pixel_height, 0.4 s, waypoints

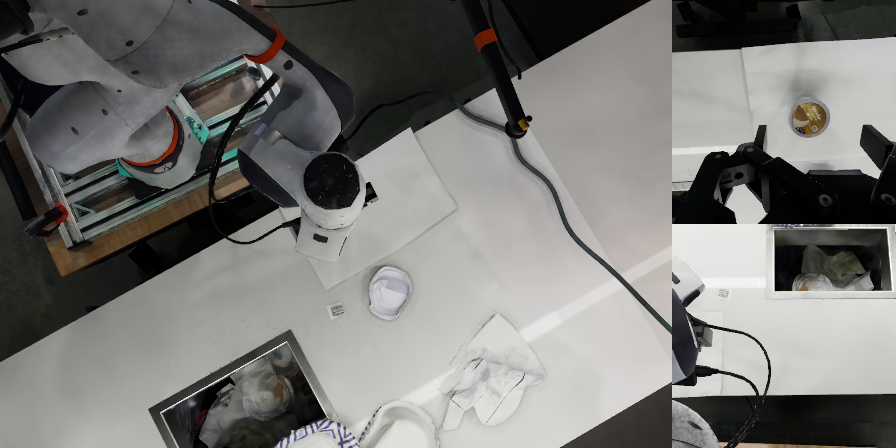R -6 1170 163, 0 100 1, 89 -1 45, 88. Camera 1265, 0 99 13, 100 0 0

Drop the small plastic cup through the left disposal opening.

R338217079499502499500
